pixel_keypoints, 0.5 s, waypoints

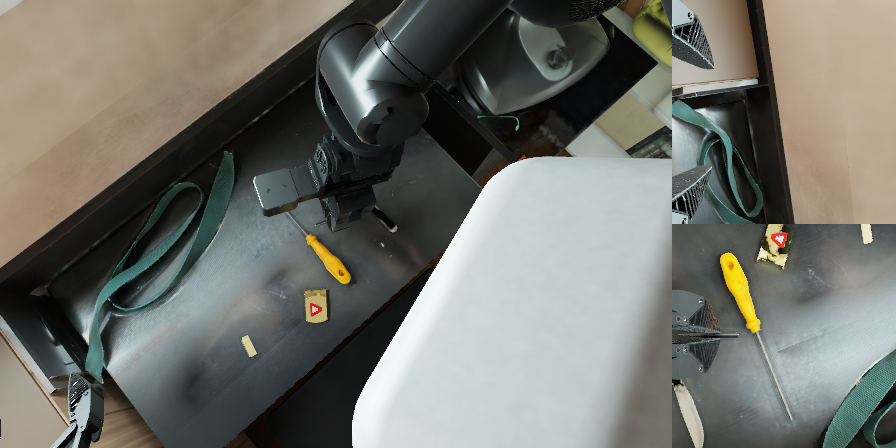R -9 -9 853, -17 30 94, -34 -91 23, 4. L -356 196 625, -38 -54 75, 88 -45 12, 92. Camera 877, 0 -24 -97

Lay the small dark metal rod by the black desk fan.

R528402515521461513512450509
